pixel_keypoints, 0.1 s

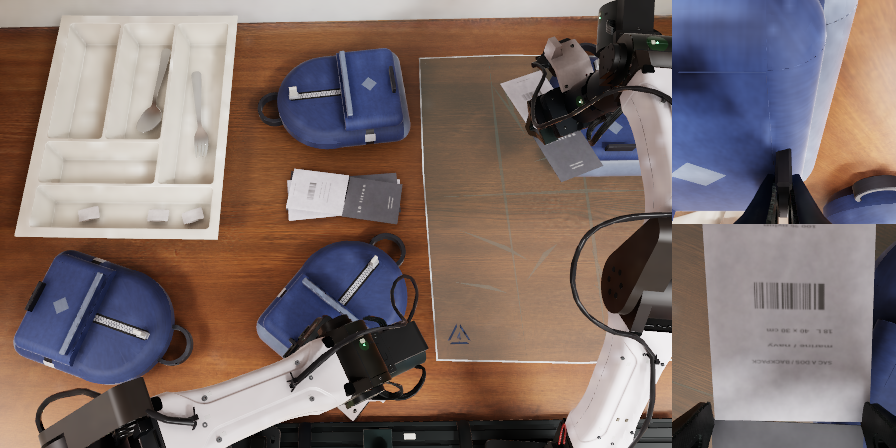R 337 -162 859, -9 8 99, 93 -36 12, 73. L -48 180 795, -32 4 95, -63 74 -24, 6. Camera 896, -2 -32 -95

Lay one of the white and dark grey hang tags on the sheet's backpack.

R787294489716335496771314487 L492712500462695501471679499
